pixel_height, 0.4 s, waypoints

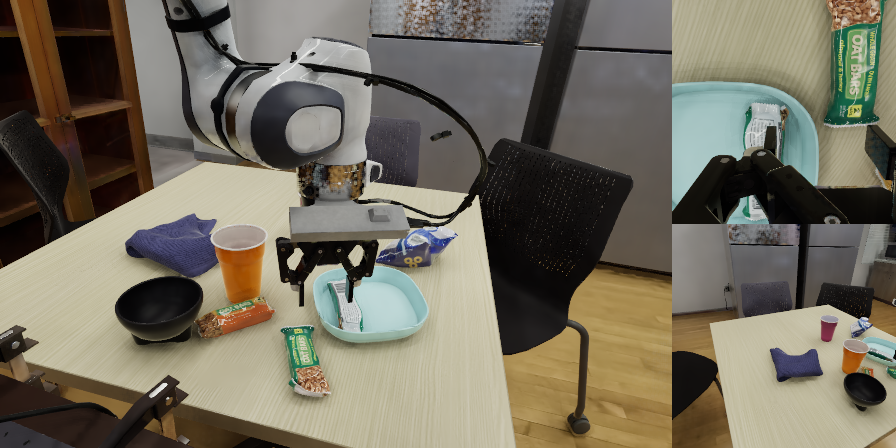R -3 359 497, -1 100 0, -98 -1 -19, 68. Camera 435, 2 43 90, 100 -4 0

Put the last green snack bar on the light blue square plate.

R304318081500495499509
